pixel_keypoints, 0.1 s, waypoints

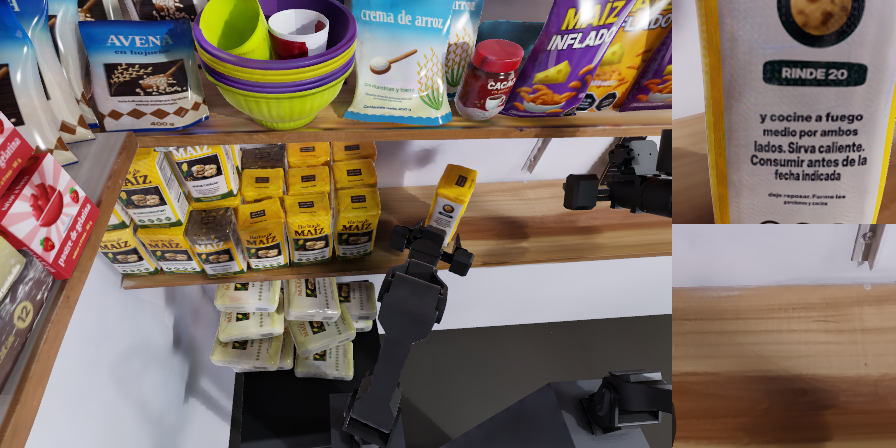R 494 -74 701, -5 -22 97, 100 -4 5, 86. L 246 18 869, 47 -61 64, 88 36 -30, 86. Camera 794, 0 -62 -79

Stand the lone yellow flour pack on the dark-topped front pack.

R806457500725445500780442500 L587559503625522502579496504
